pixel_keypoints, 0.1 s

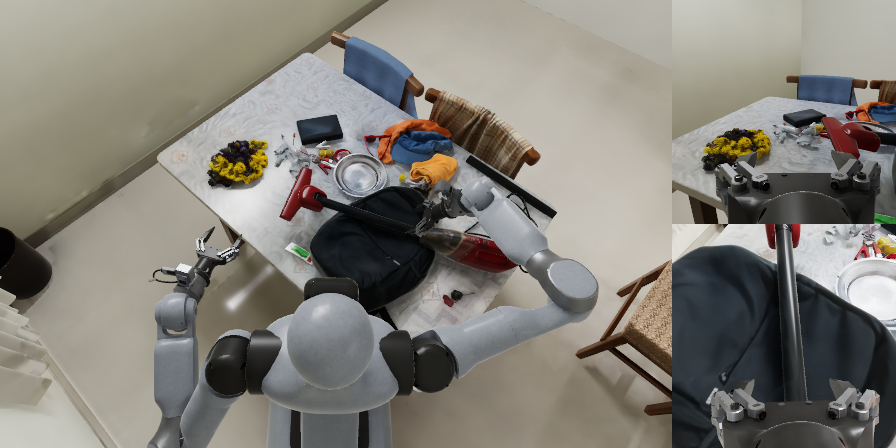R 247 -4 1360, -53 25 81, 34 -81 47, 90. L -332 23 1237, 28 -69 67, 96 25 -14, 90. Camera 1318, 1 -49 -87

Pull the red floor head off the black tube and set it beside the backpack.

R594479505566515506574476506
